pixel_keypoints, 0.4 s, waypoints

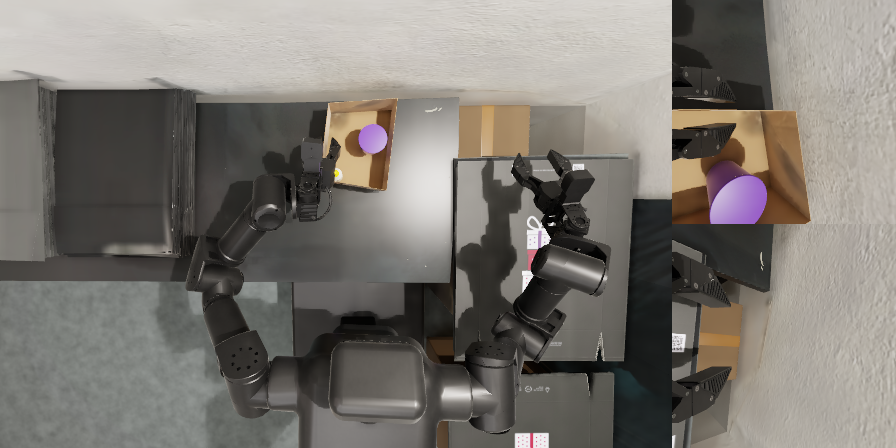R 522 -181 970, -4 -79 61, 99 -10 -6, 78. L -28 -226 1024, 10 -67 74, 99 12 -3, 27. Camera 1149, -3 8 -100

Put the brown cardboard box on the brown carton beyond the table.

R697446462655407466689386460 L476429416495391423473387423
